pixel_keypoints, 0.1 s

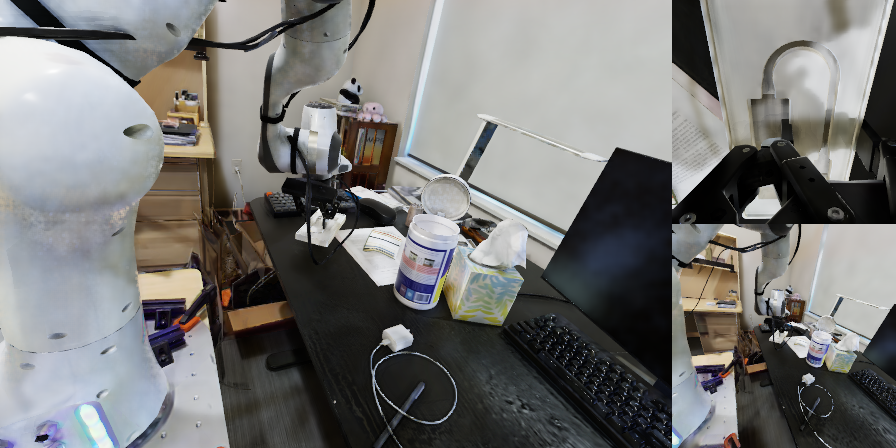R -59 -5 965, -7 78 62, -95 -23 19, 49. Camera 472, 13 -89 -43

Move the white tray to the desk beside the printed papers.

R473448438475502454465500439
